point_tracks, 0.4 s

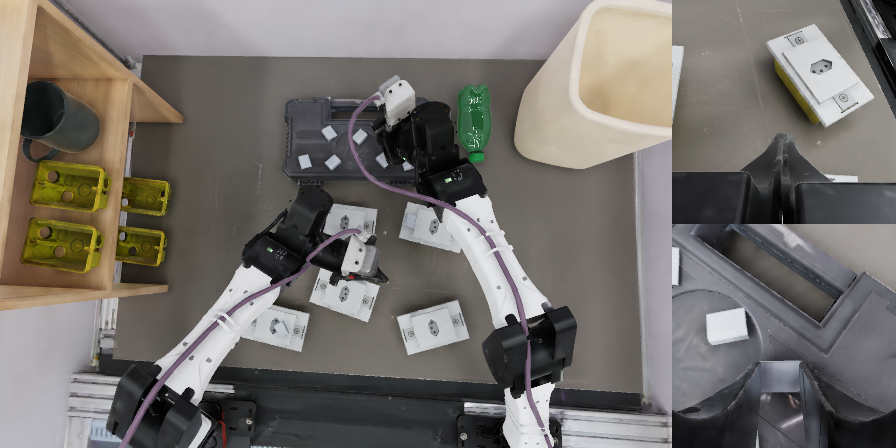R 98 -180 794, -44 -57 69, 81 -58 4, 26. L 83 96 711, 92 36 15, -31 91 -29, 0. Camera 861, -6 -11 -99
0: (420.4, 161.7, 0.711)
1: (375.6, 140.5, 0.793)
2: (394.2, 127.3, 0.795)
10: (320.0, 254.1, 0.692)
11: (380.6, 282.6, 0.708)
12: (383.6, 272.1, 0.714)

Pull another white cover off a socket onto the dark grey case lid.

0: (416.7, 159.5, 0.717)
1: (371.8, 134.9, 0.794)
2: (396.7, 119.5, 0.795)
10: (320.1, 253.8, 0.693)
11: (380.6, 282.4, 0.708)
12: (383.6, 271.8, 0.714)
